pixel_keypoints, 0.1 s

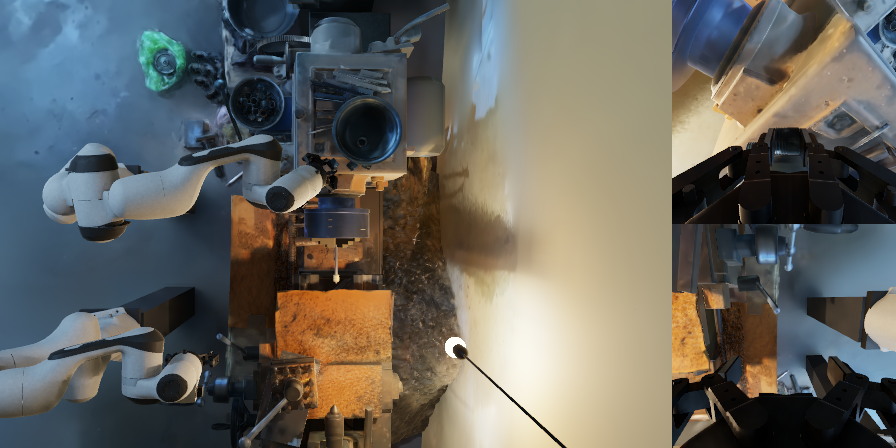R -418 388 1662, -8 -1 100, -100 -2 -8, 85. L -20 -168 1642, 36 -33 87, -63 -77 -3, 24. Camera 1981, 3 0 -100

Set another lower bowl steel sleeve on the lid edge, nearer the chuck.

L481431506494413506499420506
